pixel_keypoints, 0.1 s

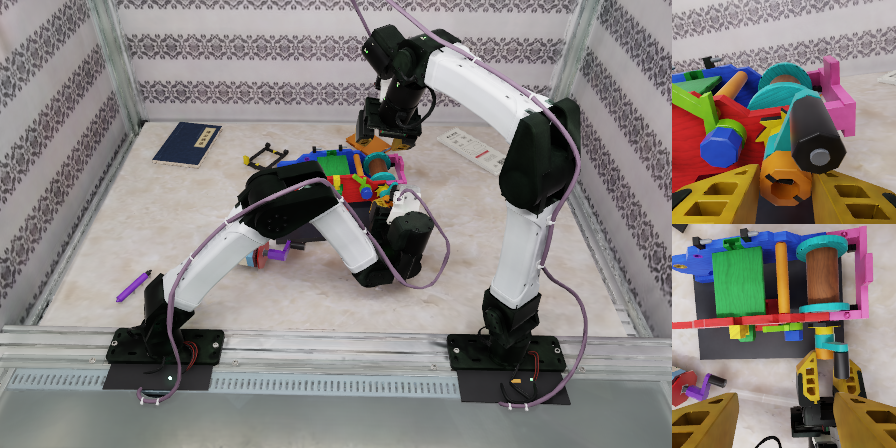R 84 -154 1008, -20 42 88, 98 11 17, 49. L 109 -41 1117, -11 -66 74, 98 6 20, 24. Camera 820, 0 -73 -69

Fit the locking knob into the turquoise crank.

R563321500526376500561383500 L564527498555472498547468499
